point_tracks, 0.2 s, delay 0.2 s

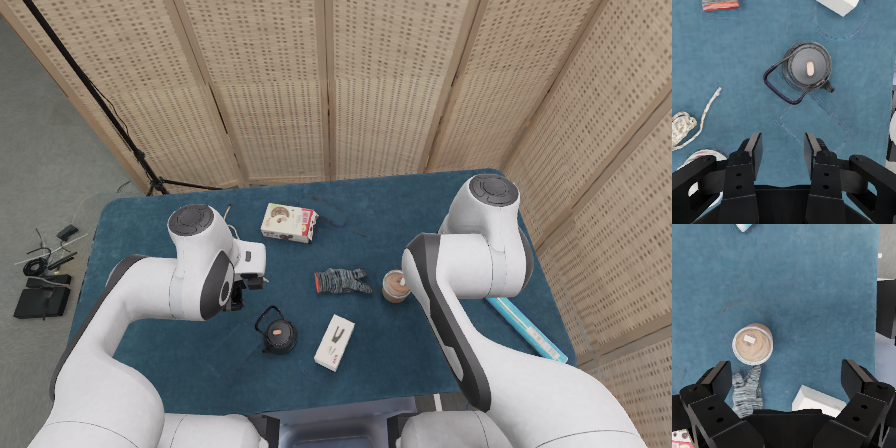R 231 110 832, 1 49 87, 1 87 -49, 85. L -221 160 871, 1 51 86, 6 86 -51, 35. Camera 1085, 0 -49 -87
0: (455.5, 250.6, 0.727)
1: (437.7, 252.3, 0.858)
2: (444.7, 297.1, 0.806)
10: (226.3, 272.5, 0.767)
11: (239.2, 305.0, 0.857)
12: (240.7, 282.4, 0.884)

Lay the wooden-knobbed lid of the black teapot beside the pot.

10: (247.5, 295.2, 0.798)
11: (258.7, 323.2, 0.889)
12: (258.4, 300.7, 0.916)
